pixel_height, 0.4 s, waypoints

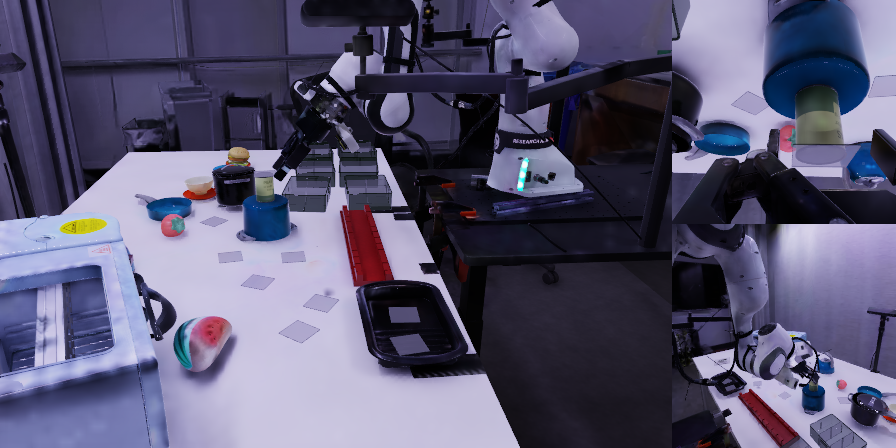R -135 386 1248, -61 78 -9, 15 0 -99, 70. Camera 534, 0 38 92, 100 0 0

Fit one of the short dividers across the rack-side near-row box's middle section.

R279173148500500500499
